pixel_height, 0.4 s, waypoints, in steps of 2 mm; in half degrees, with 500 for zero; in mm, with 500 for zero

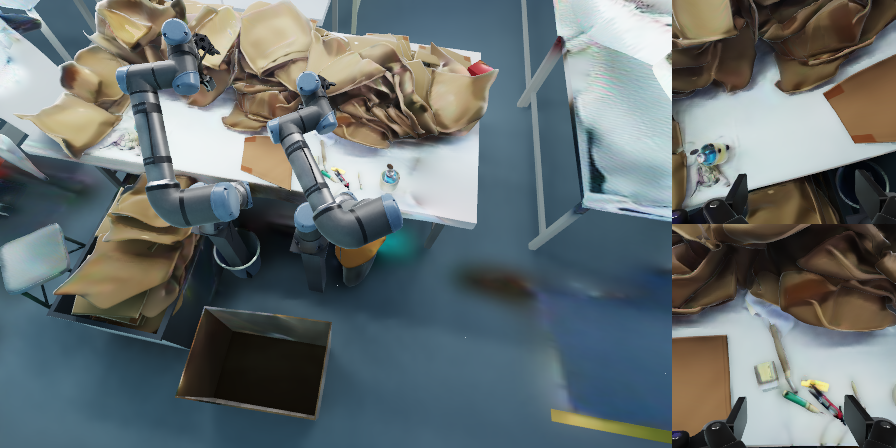R -59 1087 1023, 8 92 38, 98 -1 -19, 79. L -501 936 1053, -16 91 37, 84 33 -44, 88. Camera 2162, 1 89 45, 100 -1 0

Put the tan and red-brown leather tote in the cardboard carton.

R287129492484494502489 L176065690506531554500
